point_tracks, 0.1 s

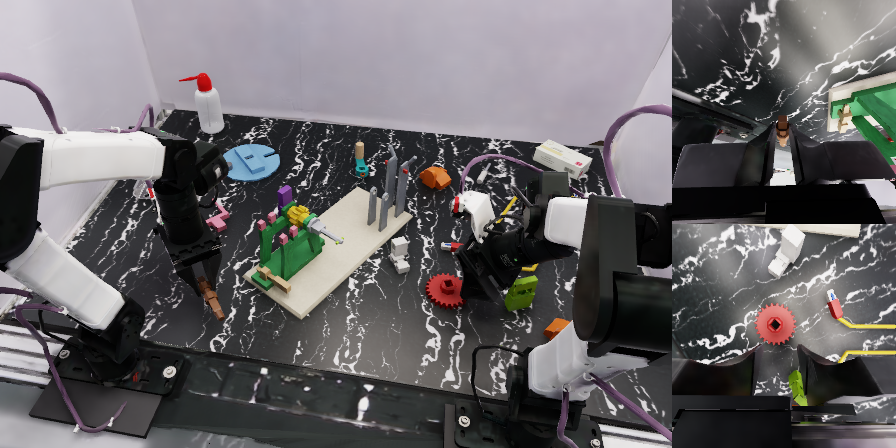R 232 94 862, -54 25 80, 58 -57 58, 55. L -223 98 849, 0 73 69, 86 -35 38, 20. Camera 716, 0 -72 -69
0: (531.9, 265.9, 0.766)
1: (462.3, 293.5, 0.841)
2: (481.0, 265.4, 0.884)
10: (188.9, 230.9, 0.767)
11: (214.2, 277.6, 0.856)
12: (191.6, 287.0, 0.841)

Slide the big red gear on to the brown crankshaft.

0: (531.1, 268.9, 0.766)
1: (459.2, 296.0, 0.835)
2: (476.8, 267.7, 0.881)
10: (188.8, 231.0, 0.767)
11: (208.6, 280.0, 0.853)
12: (197.2, 284.7, 0.845)
